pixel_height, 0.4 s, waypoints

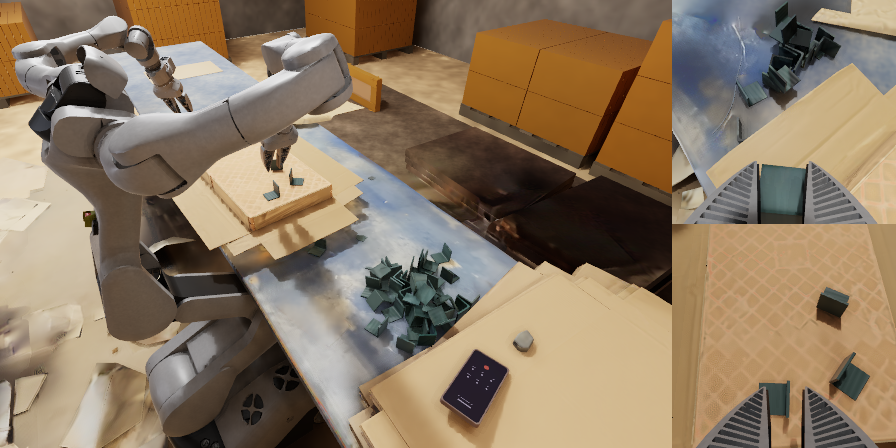R -191 605 1022, -23 91 34, 83 0 55, 29. L -607 638 1485, 10 90 42, 99 -9 -4, 39. Camera 839, 0 63 77, 100 0 0

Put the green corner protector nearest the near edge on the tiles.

R273165233500500500501 L211116208510531499495
